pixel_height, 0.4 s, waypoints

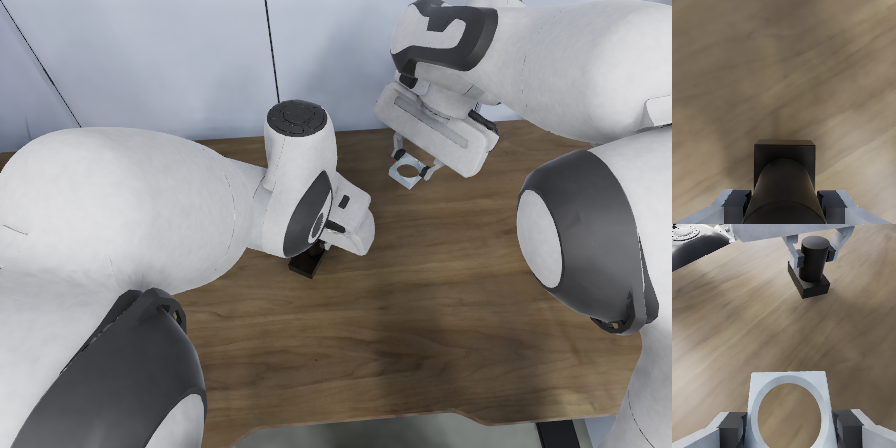R 129 690 531, -35 86 -37, -74 -2 67, 45. L -39 721 405, 2 100 1, 90 -1 -43, 36. Camera 803, 0 86 51, 100 0 0

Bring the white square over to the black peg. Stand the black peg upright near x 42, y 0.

R381159105498478499487 L324239057498500502486
